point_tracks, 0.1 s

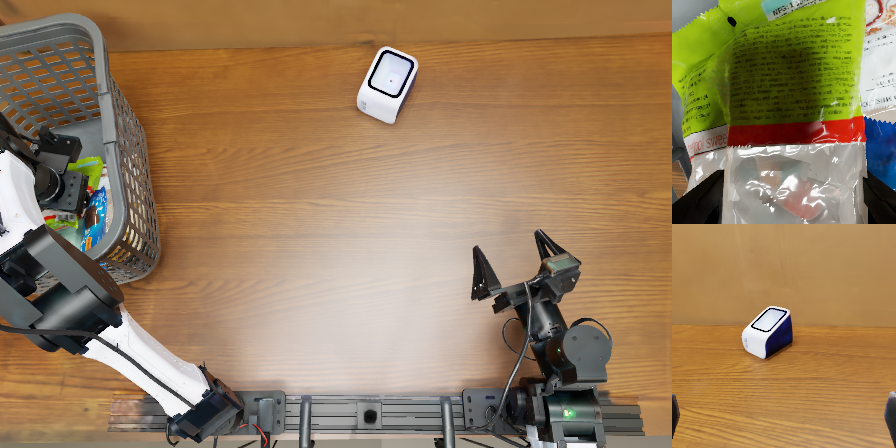R 264 33 739, -27 -90 35, 96 -24 15, 102. L -490 -45 887, -16 16 97, 98 11 14, 60. Camera 904, -3 -33 -95
0: (542.6, 321.7, 0.698)
1: (472.7, 255.3, 0.730)
2: (545.2, 235.9, 0.749)
10: (38.6, 183.4, 0.770)
11: (90.6, 202.0, 0.893)
12: (44.1, 196.9, 0.882)

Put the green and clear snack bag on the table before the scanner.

10: (28.5, 173.8, 0.741)
11: (80.3, 189.7, 0.865)
12: (34.9, 185.0, 0.851)
